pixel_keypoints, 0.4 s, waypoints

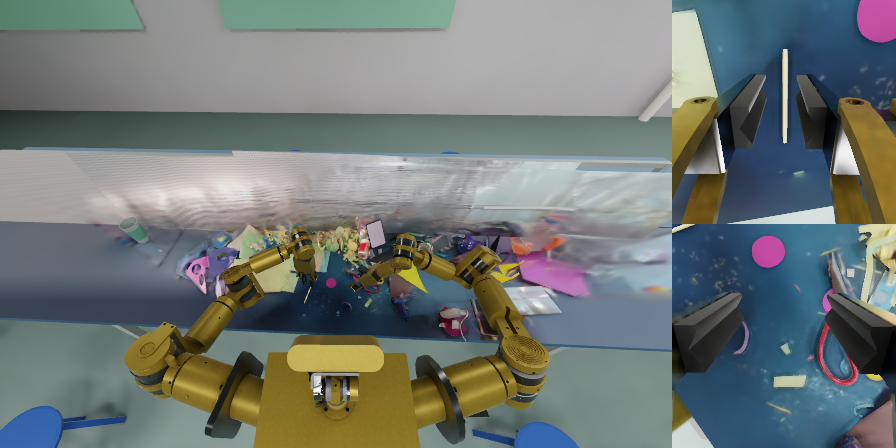R 87 253 1182, -34 34 88, 65 -60 48, 62. L -132 282 1269, 1 65 76, 95 22 -20, 24. Camera 1211, -2 -64 -77

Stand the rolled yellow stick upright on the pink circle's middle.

R530579500512597497525575502 L471573516479594514468589516
